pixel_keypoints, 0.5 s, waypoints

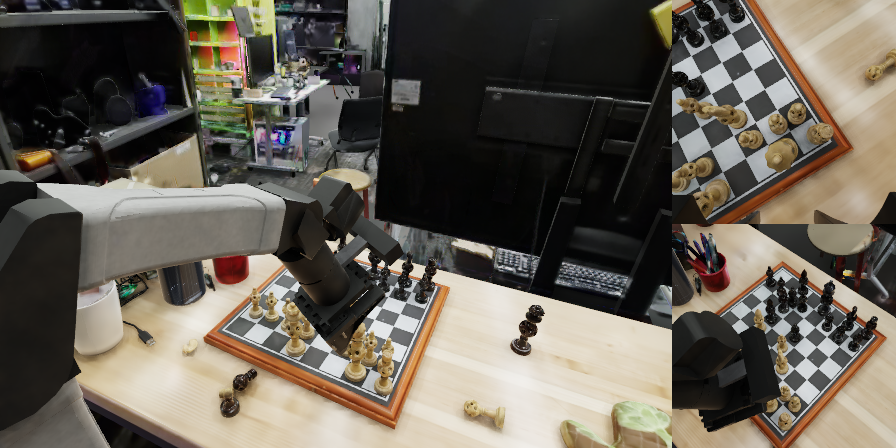R -8 168 586, 37 62 69, 55 45 -70, 46. Camera 566, 3 -87 -49

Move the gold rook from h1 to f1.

R466686452510675461533707483
